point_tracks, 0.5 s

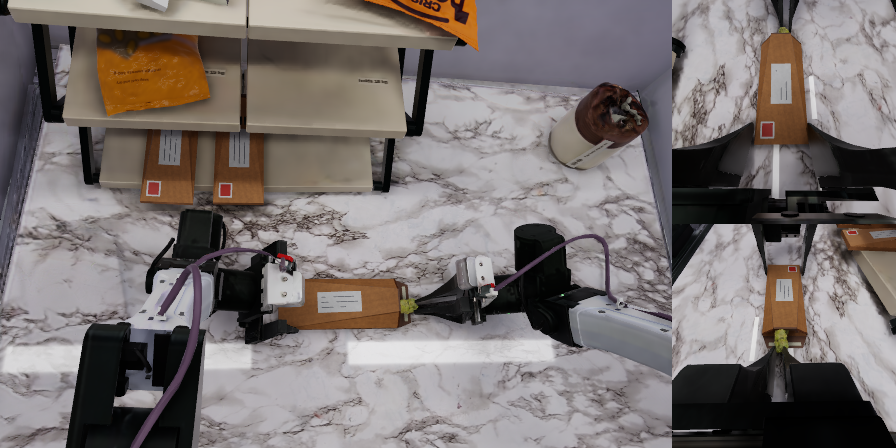R 135 127 871, -99 9 14, -4 -95 32, 9. L -66 121 852, 84 16 51, 3 94 -35, 80. Camera 858, 15 -35 -92
0: (499.2, 298.5, 0.854)
1: (422.3, 313.5, 0.866)
2: (420.6, 295.1, 0.876)
10: (219.5, 295.1, 0.790)
11: (293.4, 334.7, 0.834)
12: (293.0, 271.3, 0.869)

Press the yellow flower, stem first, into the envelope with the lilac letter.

0: (487.8, 298.1, 0.862)
1: (411.7, 312.4, 0.872)
2: (410.1, 294.7, 0.881)
10: (219.0, 294.9, 0.786)
11: (291.8, 330.2, 0.837)
12: (291.0, 274.9, 0.866)
